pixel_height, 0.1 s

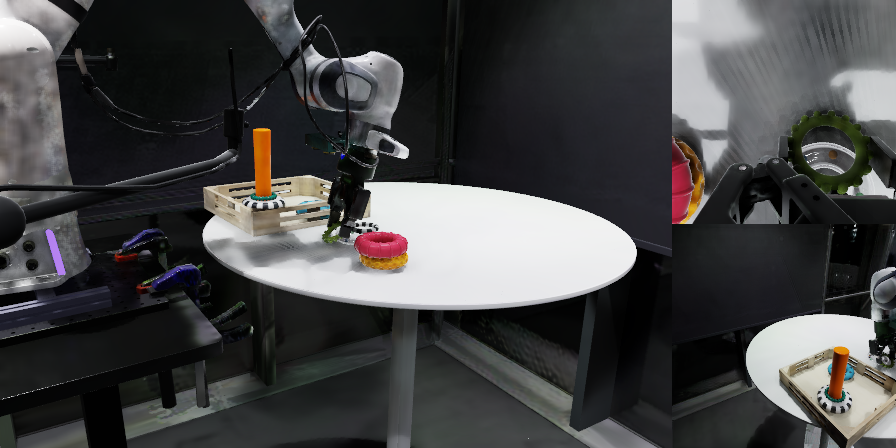R 4 333 1145, -28 95 -12, -34 2 94, 66. Camera 359, 0 27 96, 100 0 0

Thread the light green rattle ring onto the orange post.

R336220047500500500459
